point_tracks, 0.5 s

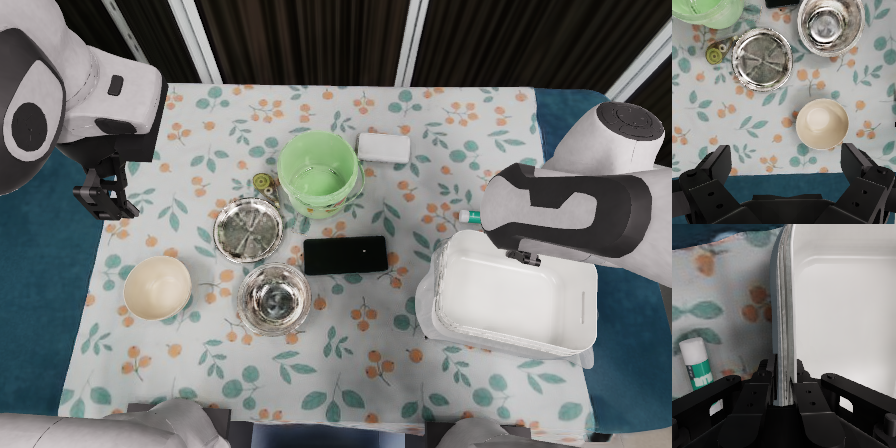R 310 42 765, -2 47 88, -22 86 -46, 6. L -253 -57 564, -1 36 93, -5 93 -36, 85. Camera 822, 0 -37 -93
0: (545.6, 214.1, 0.660)
1: (515.5, 241.6, 0.771)
2: (515.0, 255.0, 0.759)
10: (89.0, 125.4, 0.452)
11: (128.5, 217.2, 0.545)
12: (145.8, 143.4, 0.583)

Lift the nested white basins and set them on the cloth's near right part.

0: (544.0, 218.3, 0.660)
1: (513.6, 245.7, 0.772)
2: (513.0, 256.2, 0.762)
